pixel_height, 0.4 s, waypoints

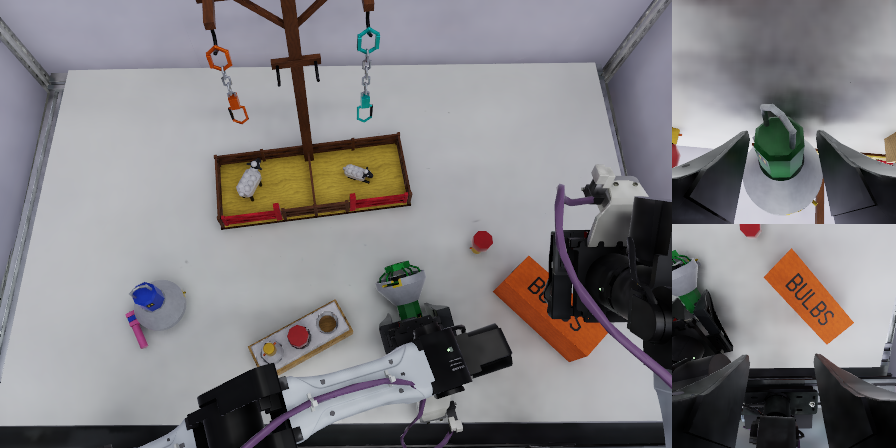R 286 650 167, 0 87 49, 100 0 1, 58. L 108 879 179, -1 93 37, -97 9 -25, 60. Camera 899, -2 93 37, 100 2 0

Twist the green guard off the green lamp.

R574290248500500500500 L410318020500500500497
